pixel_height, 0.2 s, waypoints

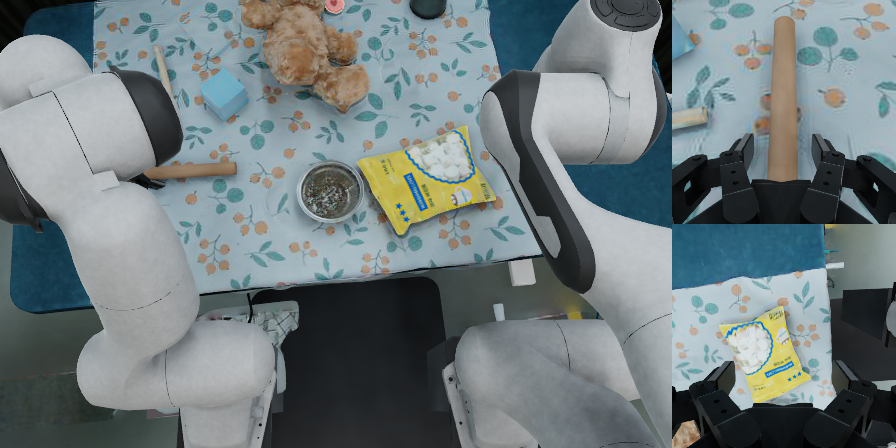R 276 813 383, -2 100 2, -1 2 -100, 85. L -383 1101 457, 58 82 4, 6 0 -100, 52. Camera 1126, -1 96 29, 100 1 0

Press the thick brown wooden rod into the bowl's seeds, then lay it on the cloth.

L151165052499500501501
